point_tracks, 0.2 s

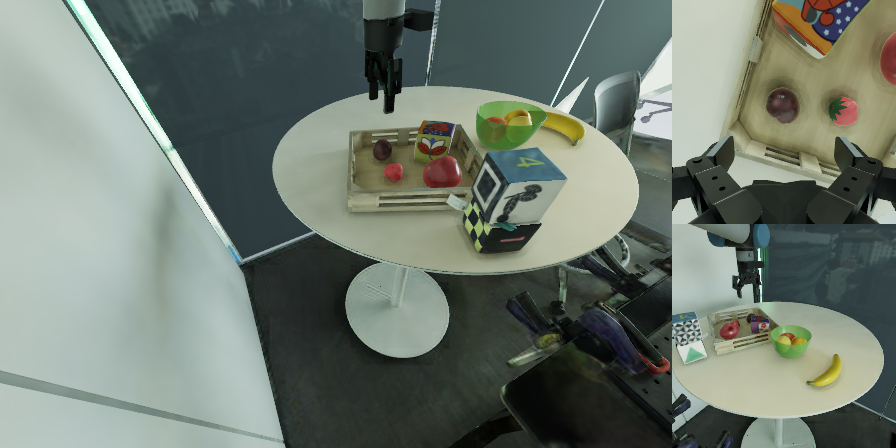R 103 -280 572, 9 69 71, 26 68 -69, 85. Camera 379, -9 -69 -72
0: (382.8, 39.4, 0.487)
1: (372.4, 95.8, 0.609)
2: (389.9, 111.3, 0.536)

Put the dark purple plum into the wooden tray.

0: (382.7, 41.0, 0.488)
1: (372.3, 97.0, 0.610)
2: (389.8, 112.5, 0.538)
